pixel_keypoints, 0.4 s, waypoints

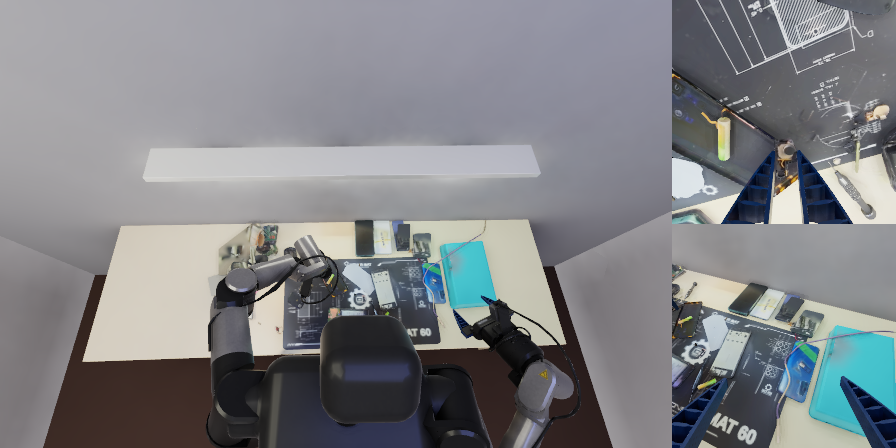R 418 256 994, -34 -44 83, 92 -36 18, 101. L -75 189 1273, 1 34 94, -95 -30 12, 18. Camera 1272, 2 -42 -91

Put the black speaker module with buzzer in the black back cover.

L485553508484562507490564509
